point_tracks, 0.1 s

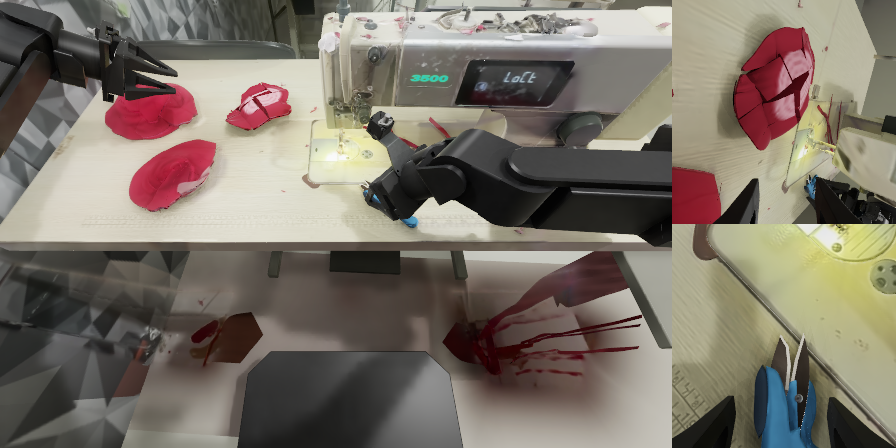R 76 -55 464, -41 8 91, 69 -62 37, 49. L -297 -254 483, 81 2 59, 49 -60 -64, 29. Base. Camera 399, -1 -50 -86
0: (432.1, 175.1, 0.355)
1: (367.4, 203.9, 0.451)
2: (393.1, 180.5, 0.476)
10: (76.3, 54.4, 0.412)
11: (170.2, 67.4, 0.467)
12: (167.7, 93.4, 0.498)
base: (0.000, 0.000, 0.000)

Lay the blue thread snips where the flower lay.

0: (431.4, 177.4, 0.358)
1: (367.2, 205.8, 0.454)
2: (393.0, 182.3, 0.480)
10: (74.2, 52.9, 0.410)
11: (168.8, 65.9, 0.465)
12: (166.3, 92.5, 0.497)
